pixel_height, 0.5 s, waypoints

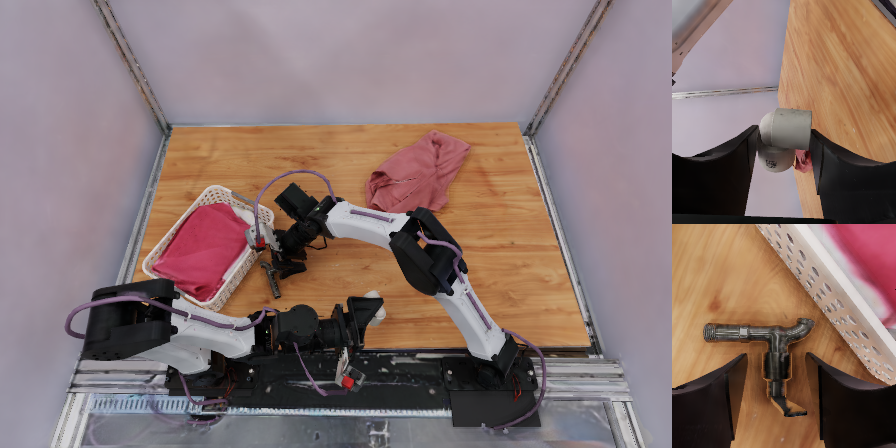R -157 919 433, -69 66 -29, -41 -3 91, 57. L 68 814 279, 96 22 19, -20 97 -11, 50. Camera 953, -1 86 52, 100 1 0

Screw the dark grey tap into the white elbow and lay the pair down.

R279269013501501498490 L374311139500500500458
